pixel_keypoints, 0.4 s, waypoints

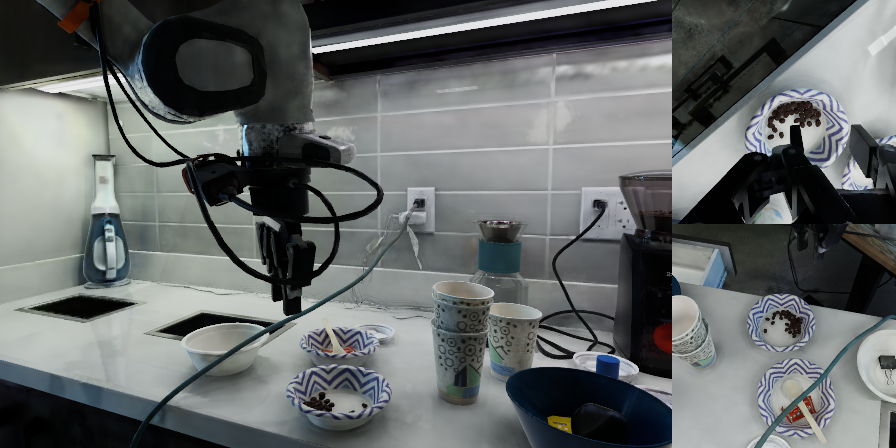R -64 95 507, 2 97 25, -47 -22 85, 41. Camera 323, -1 -100 -9

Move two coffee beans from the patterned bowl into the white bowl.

R502583686508715649497692638
